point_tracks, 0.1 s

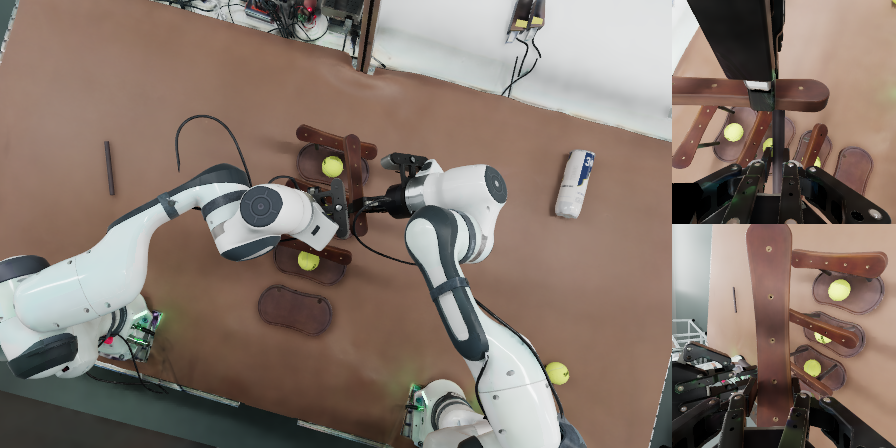R 56 -36 1025, -64 9 76, 76 -3 65, 41. L -23 -15 1048, 29 3 96, 10 99 -6, 14. Camera 1436, 1 -6 -100
0: (398.4, 202.0, 0.934)
1: (350.4, 208.9, 1.005)
2: (369.2, 208.8, 1.045)
10: (308.8, 215.2, 0.933)
11: (327.1, 224.7, 1.047)
12: (325.6, 210.7, 1.049)

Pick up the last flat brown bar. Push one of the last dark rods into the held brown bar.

0: (391.9, 202.9, 0.936)
1: (350.3, 210.4, 1.019)
2: (356.6, 210.4, 1.032)
10: (314.1, 215.2, 0.926)
11: (333.8, 221.7, 1.038)
12: (332.9, 213.2, 1.040)
